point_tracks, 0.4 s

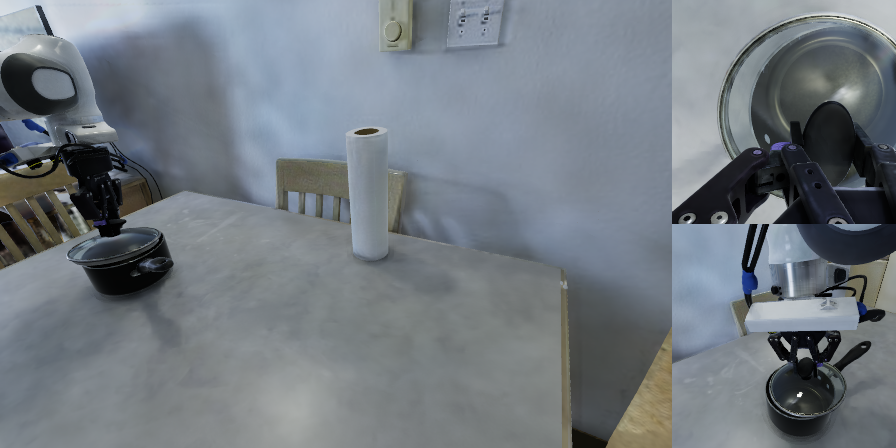R -470 7 689, 7 93 35, -13 -34 93, 37. Camera 428, -7 -88 -47
0: (91.4, 170.2, 0.647)
1: (103.3, 232.2, 0.663)
2: (117.0, 222.6, 0.715)

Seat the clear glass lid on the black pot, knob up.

0: (94.8, 177.5, 0.654)
1: (114.9, 233.2, 0.699)
2: (119.1, 228.9, 0.717)
